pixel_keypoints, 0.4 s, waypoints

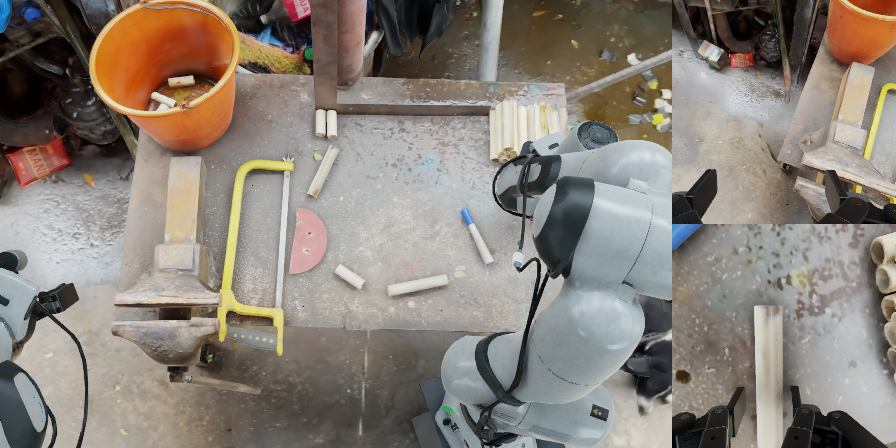R 439 -31 1439, 0 32 95, 34 -89 31, 42. L -449 113 992, -12 -14 98, 95 -31 7, 90. Camera 1372, 0 -32 -95

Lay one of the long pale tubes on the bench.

R719448501699494503705464500
